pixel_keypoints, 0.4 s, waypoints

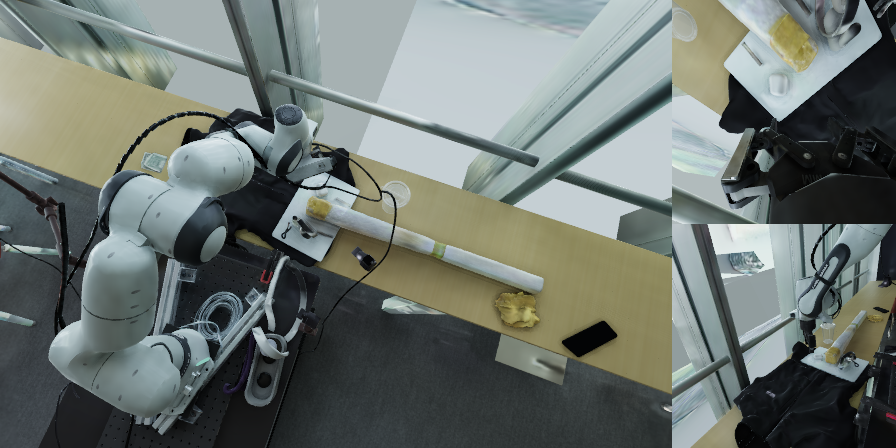R -114 -183 1230, 0 27 96, -93 35 -9, 88. Camera 1270, 0 -26 -96

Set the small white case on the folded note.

R484411489501430488470437492
